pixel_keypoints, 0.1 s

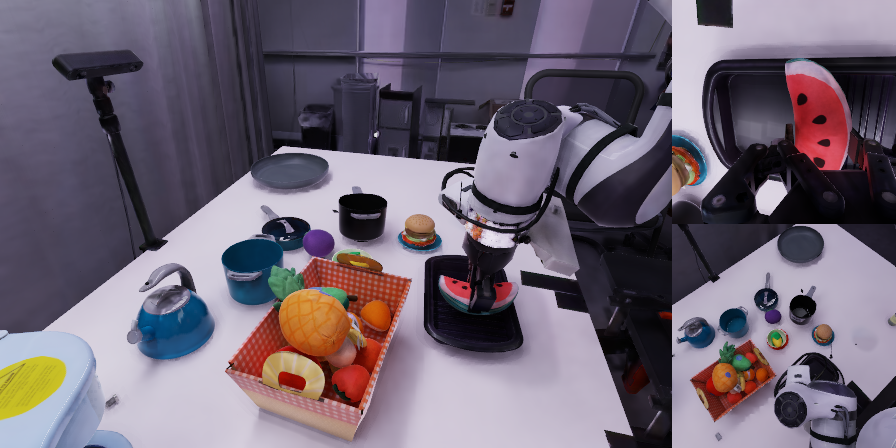R 239 122 678, 8 70 71, -21 71 -68, 53. Camera 494, -1 -87 -50

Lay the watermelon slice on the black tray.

R642538513629591495629614537
